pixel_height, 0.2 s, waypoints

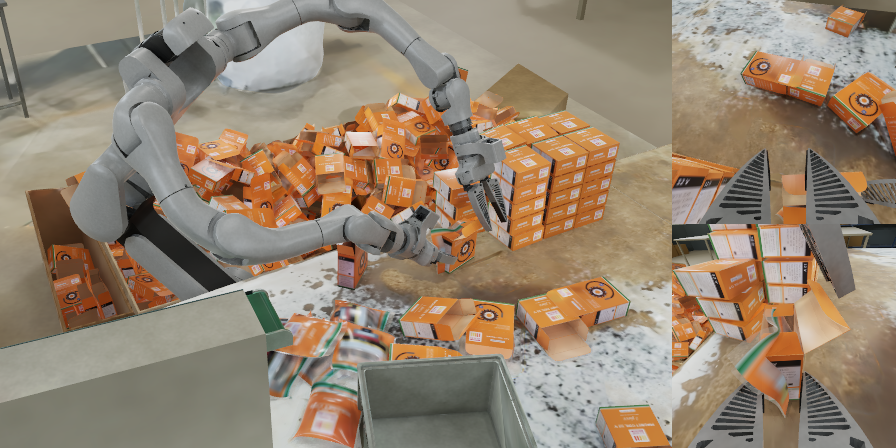R 277 1218 1645, 57 60 56, 68 5 -73, 50. L 399 1123 1657, 36 84 -40, -74 -1 -67, 49. Camera 1270, 0 56 83, 100 0 0

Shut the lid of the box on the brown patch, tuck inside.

R444254052500500500497 L495226134513500511499
